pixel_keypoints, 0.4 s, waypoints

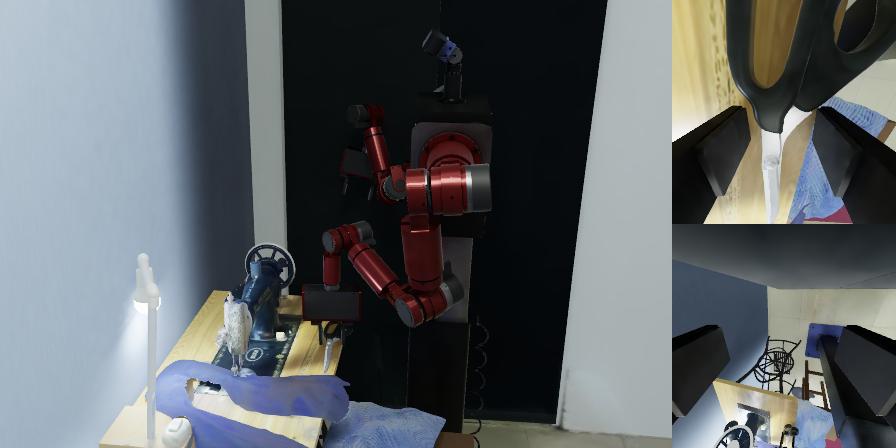R 72 -105 2381, -22 90 38, 97 24 -1, 78. L -10 298 1854, 0 93 37, 100 0 -2, 46. Camera 932, 0 -94 -34

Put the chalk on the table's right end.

L496596495508658495486658495
